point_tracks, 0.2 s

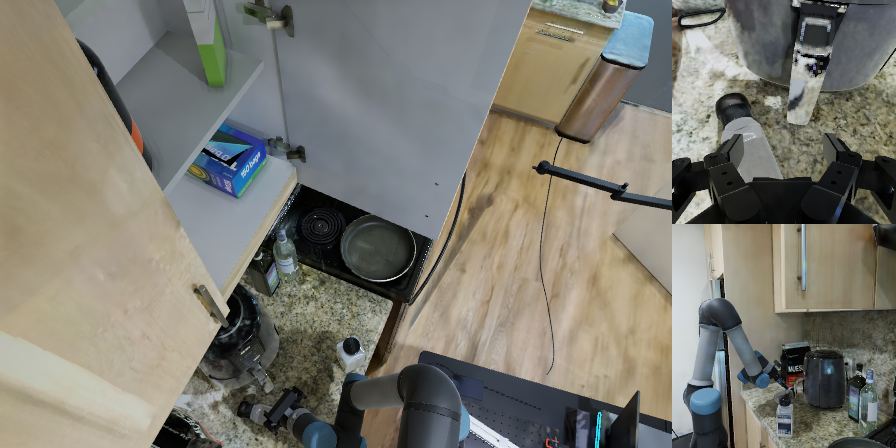R -180 540 1408, -50 0 86, 63 -69 37, 72. Camera 1603, 0 -50 -86
0: (293.2, 417.0, 1.304)
1: (266.0, 415.6, 1.391)
2: (286.5, 390.4, 1.425)

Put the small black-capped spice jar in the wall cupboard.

0: (295.8, 416.6, 1.289)
1: (273.7, 428.8, 1.370)
2: (286.5, 398.1, 1.412)
